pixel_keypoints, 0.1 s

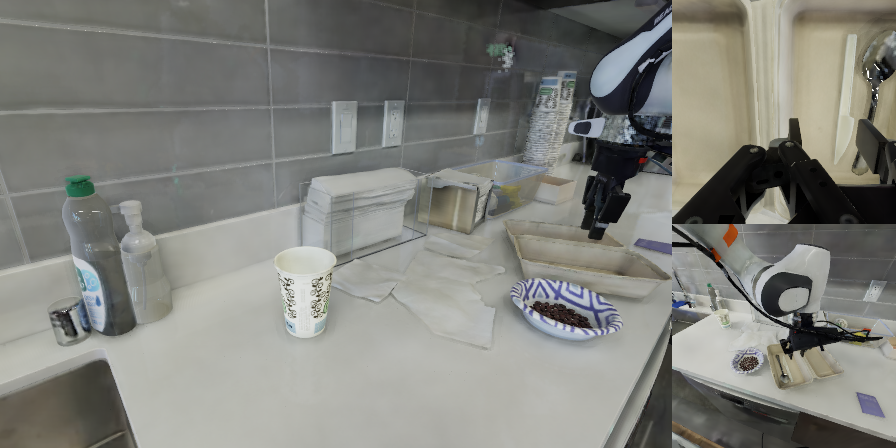R 503 10 694, -5 92 39, -32 35 -88, 47. Camera 345, 2 -93 -36

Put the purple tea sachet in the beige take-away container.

R793408523767485538781509493
